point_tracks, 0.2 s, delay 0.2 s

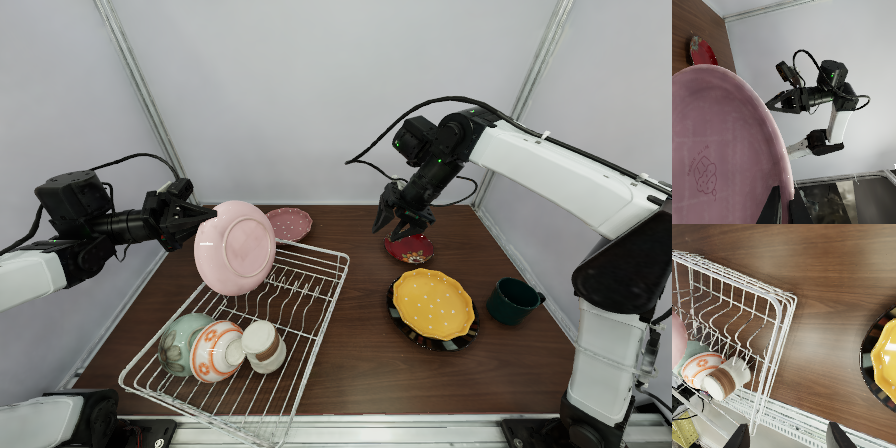R 105 17 522, -47 69 55, 88 38 28, 43. L -236 -15 462, 96 -16 23, 8 -64 -76, 5. Camera 582, 0 -77 -63
0: (422.9, 188.5, 0.456)
1: (372.8, 226.2, 0.513)
2: (397.3, 237.3, 0.531)
10: (137.6, 226.0, 0.434)
11: (208.6, 211.5, 0.453)
12: (212.7, 220.3, 0.472)

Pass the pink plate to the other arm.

0: (422.7, 188.5, 0.456)
1: (372.5, 226.1, 0.513)
2: (397.5, 237.4, 0.531)
10: (159.4, 205.3, 0.400)
11: (238.5, 202.9, 0.438)
12: (238.4, 209.5, 0.454)
